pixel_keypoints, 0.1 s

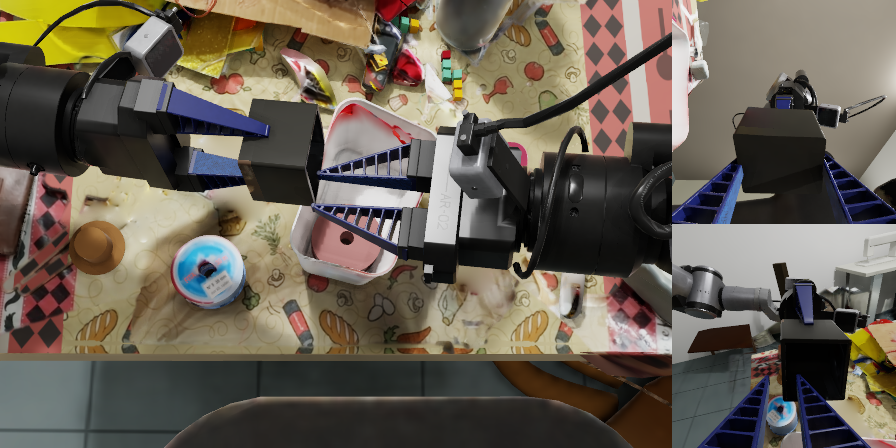R -8 -26 627, -98 -11 14, 15 -92 36, 26. L -58 -59 643, 99 10 -11, -6 -41 -91, 69. Camera 858, 4 -23 -97

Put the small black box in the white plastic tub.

R626470503470483503479411500 L288372500425369531433412472
